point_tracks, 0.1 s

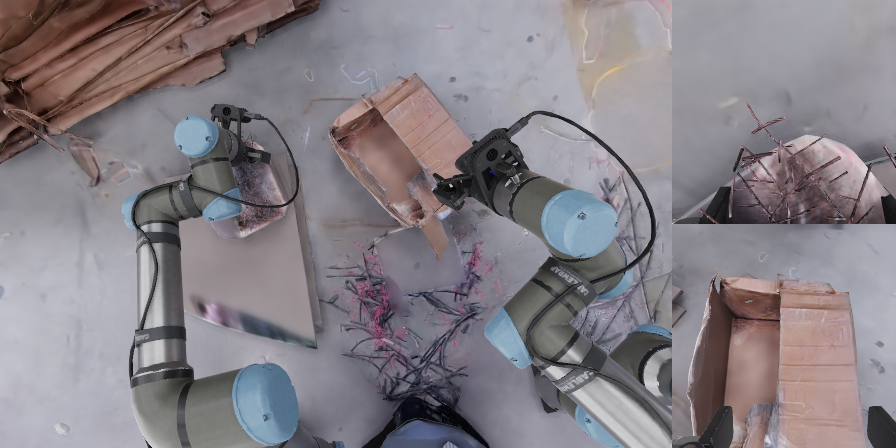R 221 -116 777, -26 -41 88, 77 -63 -7, 87. L -227 -173 1070, 11 -6 99, 98 17 -10, 88. Camera 1110, -10 1 -100
0: (493.2, 182.2, 0.672)
1: (432.6, 179.9, 0.781)
2: (478.3, 142.7, 0.774)
10: (230.0, 150.6, 0.951)
11: (267.3, 159.5, 1.065)
12: (226.9, 152.9, 1.075)

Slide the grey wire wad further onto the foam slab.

0: (493.1, 182.2, 0.672)
1: (432.4, 180.0, 0.781)
2: (478.3, 142.7, 0.774)
10: (228.9, 155.7, 0.951)
11: (266.3, 164.0, 1.065)
12: (225.9, 157.3, 1.076)
